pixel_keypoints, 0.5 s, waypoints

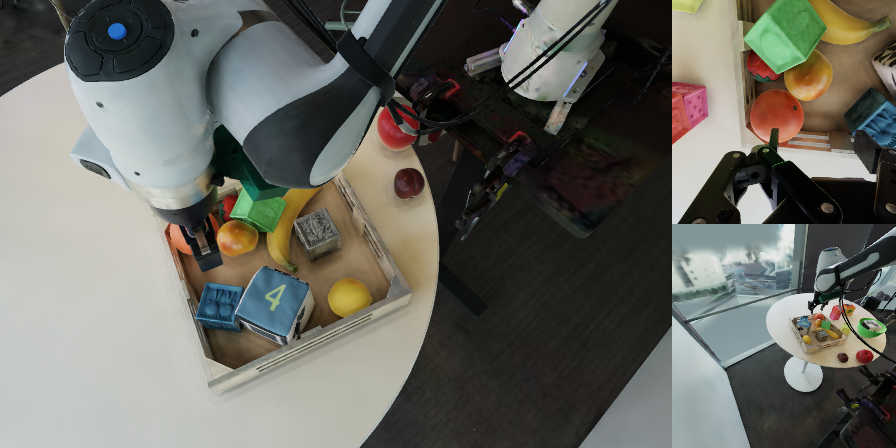R -184 13 594, -13 38 91, 43 85 -30, 73. Camera 648, 0 -45 -89

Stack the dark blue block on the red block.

R351556464387559478368660452
